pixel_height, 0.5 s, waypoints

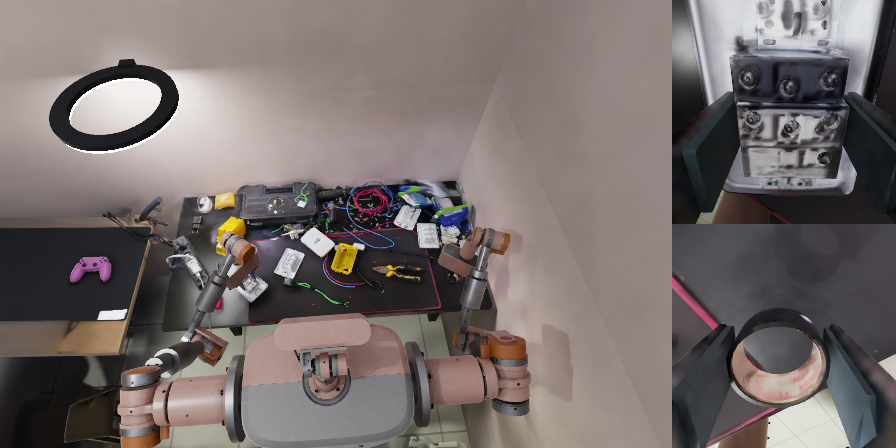R 403 1282 604, 0 100 0, 86 0 -51, 40. L -329 1278 590, 0 100 0, 63 0 77, 45. Camera 1353, -1 84 55, 100 1 0

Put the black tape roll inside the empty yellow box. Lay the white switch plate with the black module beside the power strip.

R429272075500446499484 L222285103500532500484
